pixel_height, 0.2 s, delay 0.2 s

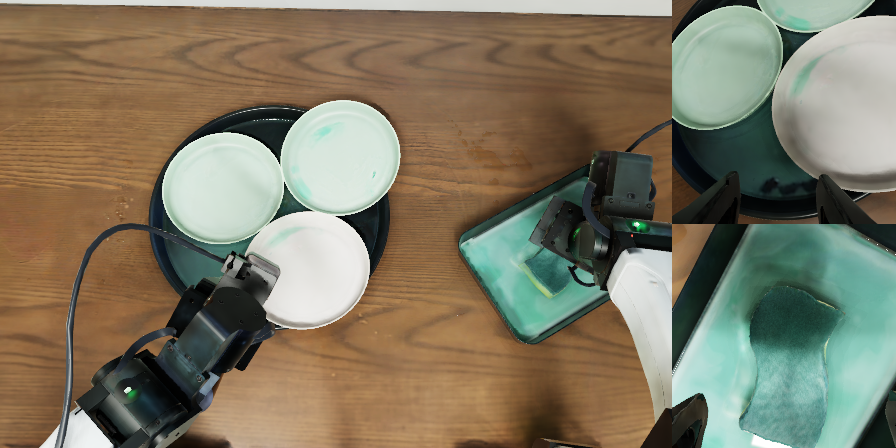R 337 799 274, 21 92 33, 86 -1 -51, 84. L -116 755 192, 12 71 69, 87 26 -42, 37. Camera 901, 1 94 35, 100 -1 0

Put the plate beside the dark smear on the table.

R583232114503501500501 L278297145474514517499
